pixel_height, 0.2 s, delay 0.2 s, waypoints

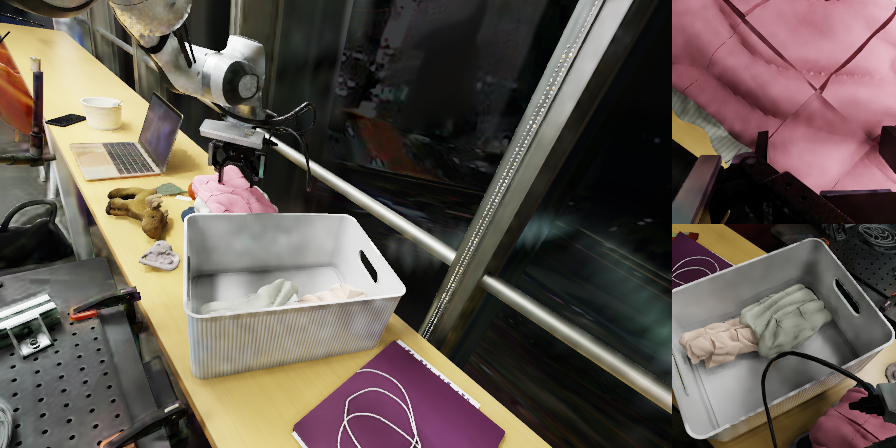R -183 405 821, -1 100 0, -100 -1 5, 79. Camera 548, 11 49 86, 98 -21 0

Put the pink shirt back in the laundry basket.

R239189125503500498501
